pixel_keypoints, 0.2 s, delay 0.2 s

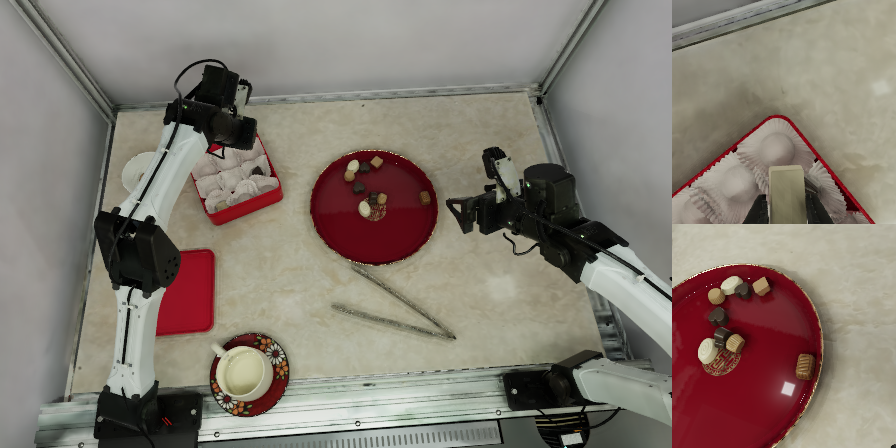R 263 -52 832, -44 -33 83, 89 -30 35, 90. L -209 -201 964, 12 -9 99, 97 20 -10, 19. Camera 927, 0 -40 -92

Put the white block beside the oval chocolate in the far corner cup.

R683489500612472500656449500 L393367560417377553405373552
